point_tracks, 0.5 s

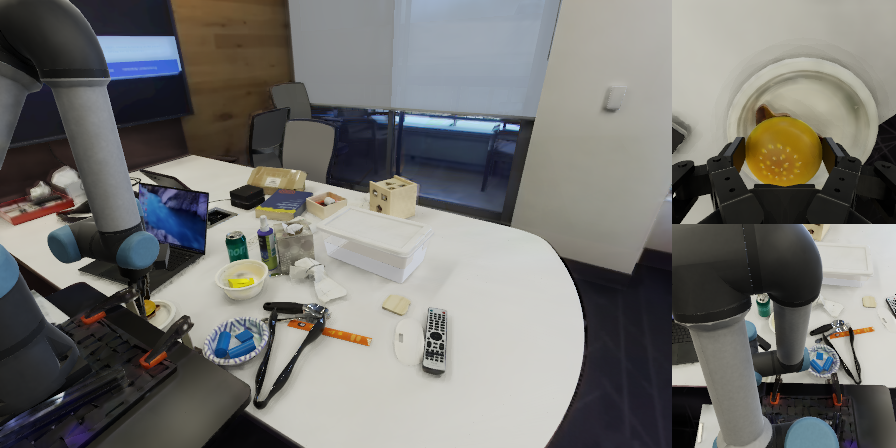R -521 218 924, -7 91 41, 32 41 -85, 67. Camera 641, -4 -89 -45
0: (135.6, 266.7, 0.874)
1: (145.8, 295.2, 0.961)
2: (140.7, 314.9, 0.887)

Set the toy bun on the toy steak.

0: (136.6, 268.9, 0.878)
1: (145.7, 301.3, 0.948)
2: (143.0, 312.0, 0.908)
